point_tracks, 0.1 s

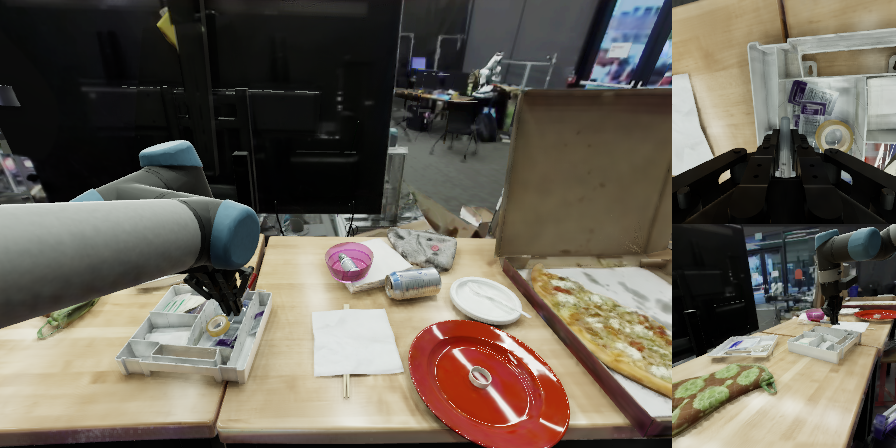R -195 152 607, 17 88 45, -98 10 19, 10. Camera 518, 3 -88 -47
0: (209.1, 251.4, 0.553)
1: (238.9, 304.9, 0.604)
2: (224.2, 305.7, 0.610)

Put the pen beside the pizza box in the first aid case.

0: (191.0, 261.9, 0.540)
1: (220.8, 315.9, 0.592)
2: (210.9, 316.4, 0.596)
